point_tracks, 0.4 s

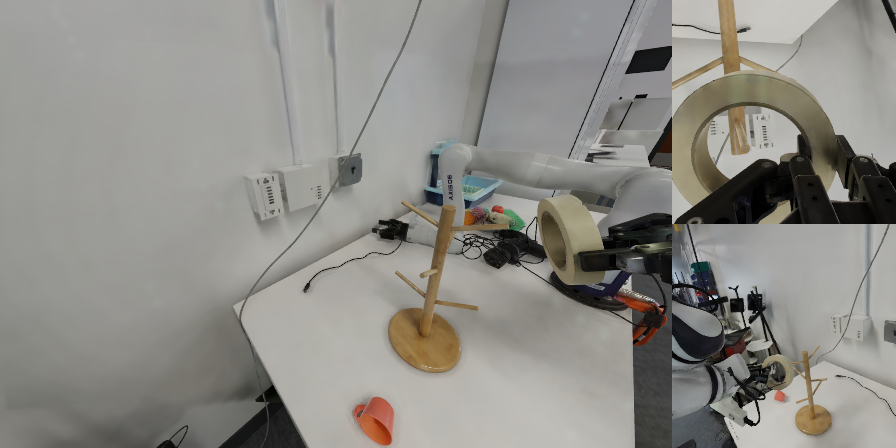R 287 36 242, -83 19 52, -45 31 -84, 22. Camera 499, -5 -89 -45
0: (795.5, 238.6, 0.179)
1: (579.5, 247.8, 0.260)
2: (599.6, 264.0, 0.224)

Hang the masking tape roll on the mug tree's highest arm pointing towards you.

0: (777.3, 235.8, 0.185)
1: (574.9, 246.3, 0.256)
2: (583.6, 253.8, 0.239)
